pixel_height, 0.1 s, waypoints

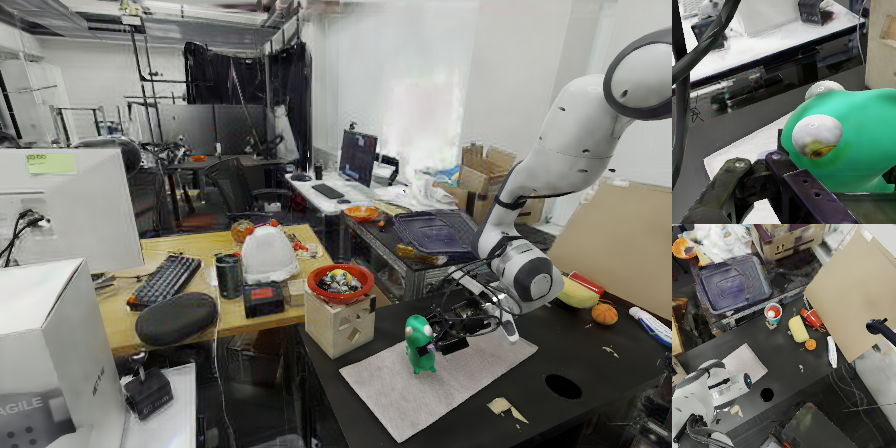R 186 509 598, -89 42 -15, -8 19 98, 57. Camera 618, 0 35 94, 100 -1 0

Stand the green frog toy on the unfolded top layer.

R405356075499503499460
